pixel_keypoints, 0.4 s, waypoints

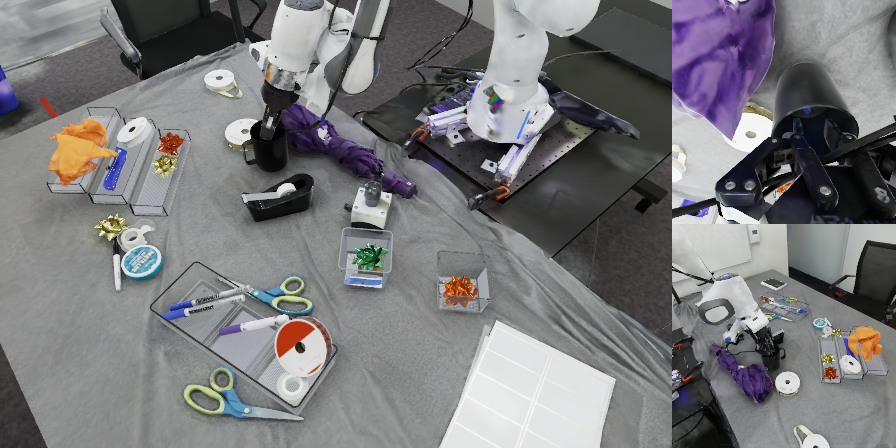R -158 -203 1138, -30 56 77, -13 78 -62, 30. Camera 852, 0 -63 -78

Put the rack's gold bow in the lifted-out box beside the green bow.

R441291478433344478428362481
